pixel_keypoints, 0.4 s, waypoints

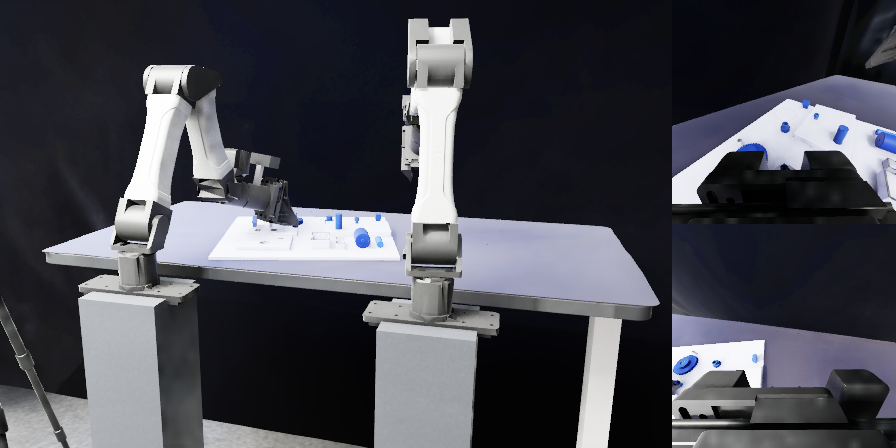R 188 -101 1366, 7 30 95, 100 3 -9, 36. L -103 -3 1454, 79 13 60, 58 18 -80, 10. Camera 343, 0 -98 -22

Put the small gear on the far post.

R587401500570433500598433500 L413488500462501495452496504
